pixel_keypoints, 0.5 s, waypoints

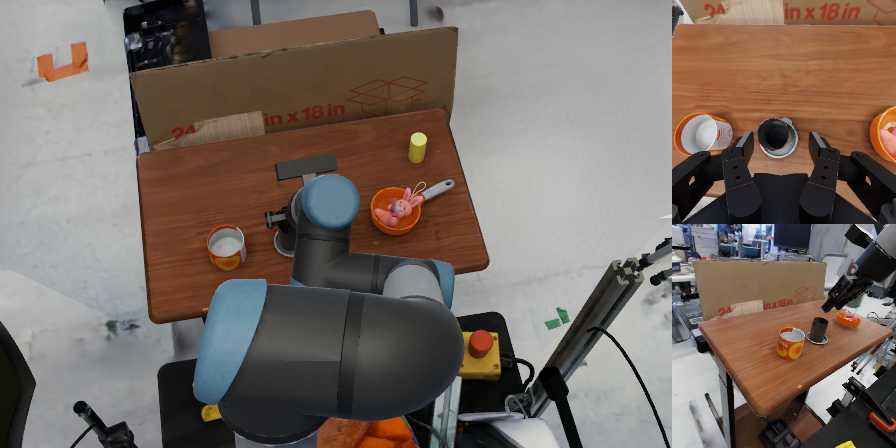R -60 -13 1436, -19 6 98, 96 -18 20, 56. Camera 1364, 0 -48 -88

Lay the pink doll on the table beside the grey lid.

R521419539500454540539469525
